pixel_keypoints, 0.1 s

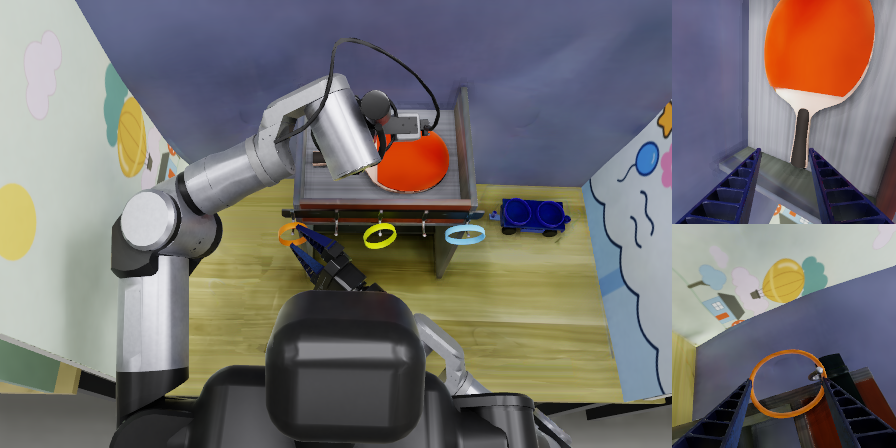R -74 28 1016, -76 -62 18, 23 -52 -82, 67. L 34 -148 957, 16 -9 98, 8 99 8, 47. Camera 1255, -2 -41 -91

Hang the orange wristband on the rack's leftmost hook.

R510584500458533486463512514 L509367500520405500518344500
